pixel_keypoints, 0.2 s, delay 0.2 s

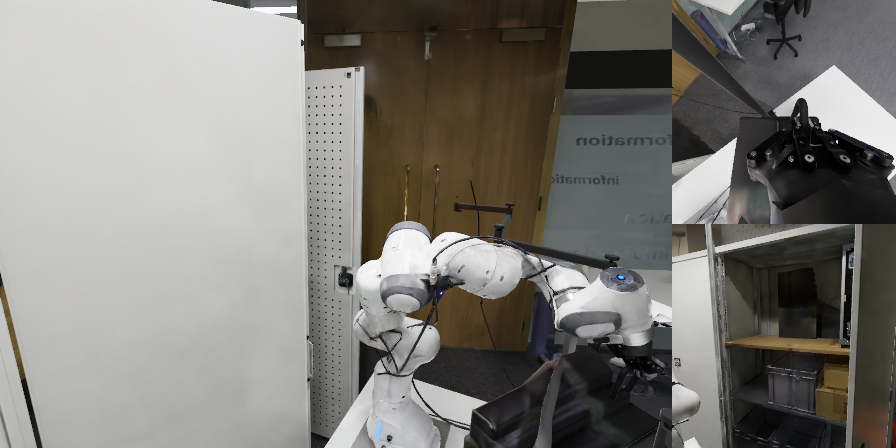R 743 360 880, 49 73 48, 42 28 -86, 13. Camera 915, 0 -97 -24

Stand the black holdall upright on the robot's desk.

R792676498791712493800719506
